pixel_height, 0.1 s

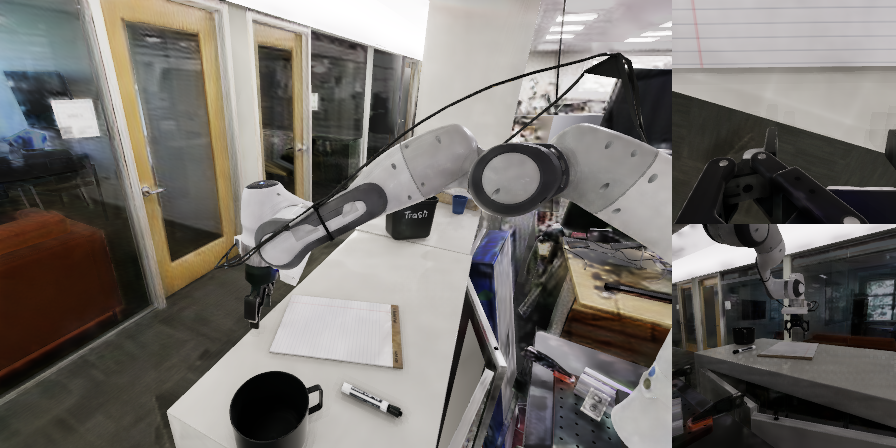R -173 540 656, -8 100 0, -14 -1 -99, 80. Camera 565, 1 40 92, 100 -3 0

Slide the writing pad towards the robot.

R265318012501499498499
